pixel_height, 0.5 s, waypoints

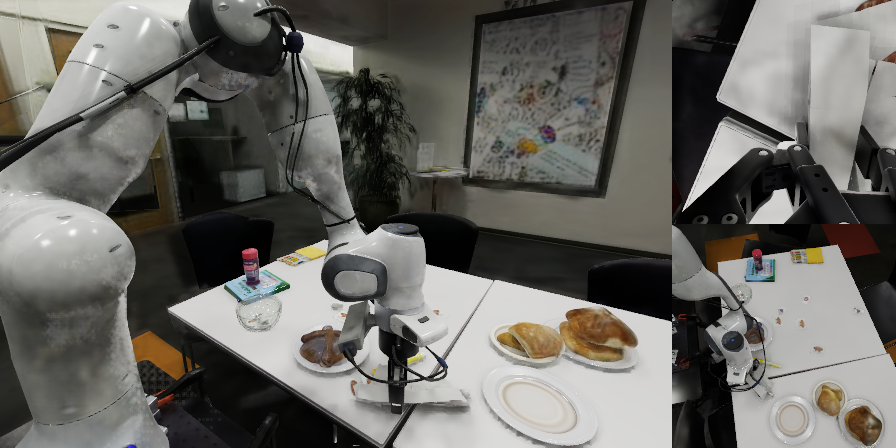R 104 519 518, -1 100 -6, 23 6 97, 39. Camera 534, -1 29 96, 100 3 0

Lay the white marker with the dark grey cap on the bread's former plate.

R394399021498499501488
